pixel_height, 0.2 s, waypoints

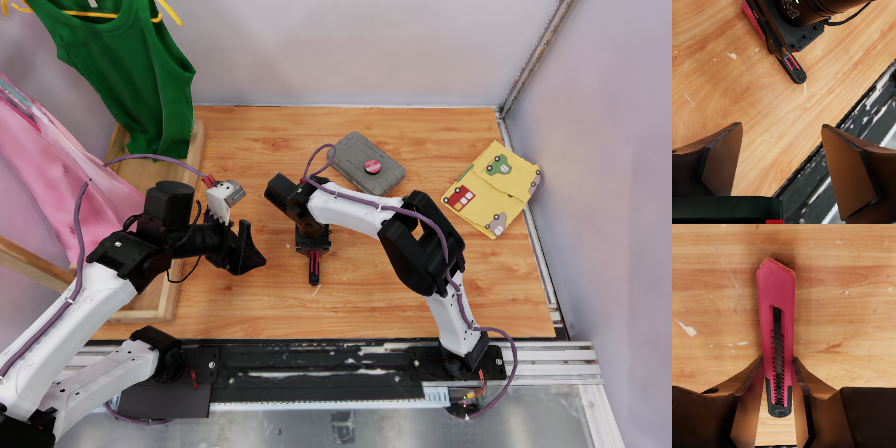R -39 826 360, 3 98 19, 100 -3 1, 24. L -161 682 296, 67 63 40, 71 -40 -58, 70. Camera 844, 1 88 47, 100 -2 0

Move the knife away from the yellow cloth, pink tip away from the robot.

R314252012501501501490 L250252161500499500501
